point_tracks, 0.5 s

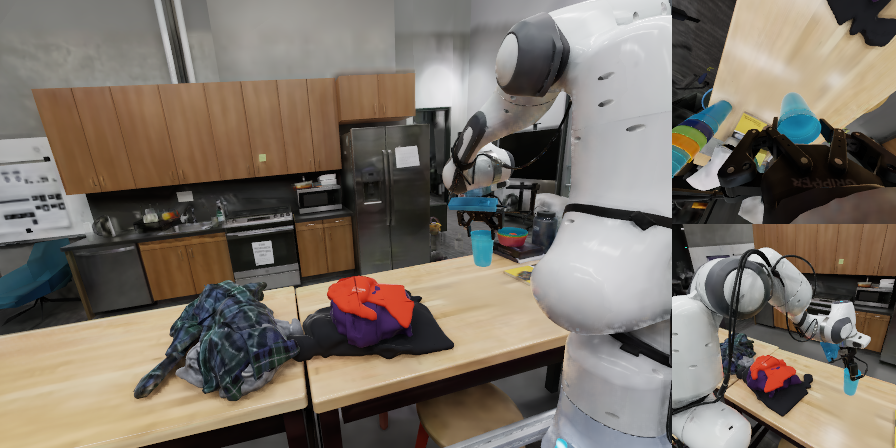R 506 43 934, 27 89 36, -69 -8 72, 73. Camera 566, -9 -96 -26
0: (478.8, 204.7, 0.891)
1: (496.3, 238.0, 0.901)
2: (467.3, 234.9, 0.967)

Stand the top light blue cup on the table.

0: (464.2, 223.1, 0.923)
1: (474.1, 254.3, 0.950)
2: (458.7, 251.4, 0.988)
